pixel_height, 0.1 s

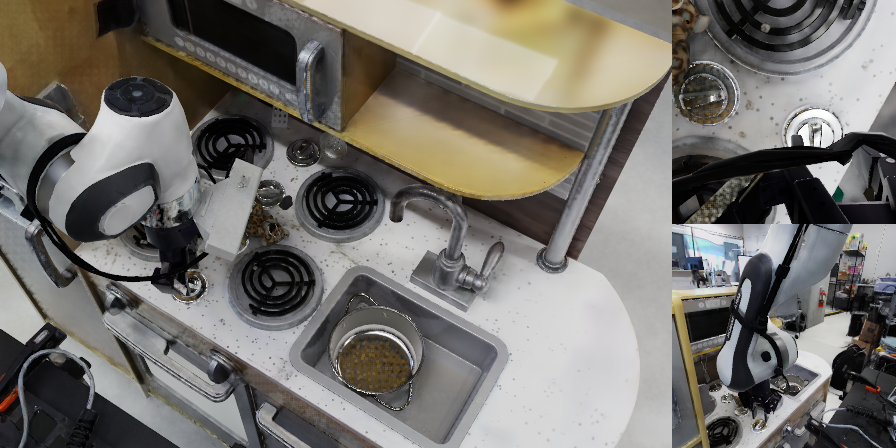R -203 947 538, 0 100 -5, -17 -5 -98, 37. Camera 990, 0 84 55, 100 0 0

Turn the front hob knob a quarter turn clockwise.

R187278032501501502501
